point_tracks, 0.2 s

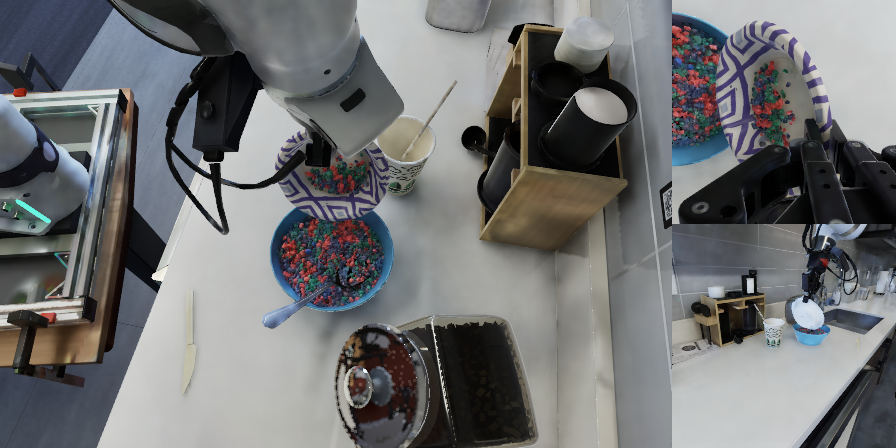R -7 -114 552, 9 12 99, 9 -99 11, 11. Camera 651, -1 -45 -90
0: (317.7, 90.2, 0.433)
1: (329.4, 143.3, 0.550)
2: (331.6, 118.7, 0.553)

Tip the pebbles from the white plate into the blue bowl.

0: (329.6, 120.2, 0.424)
1: (338.6, 149.1, 0.544)
2: (340.8, 132.4, 0.543)
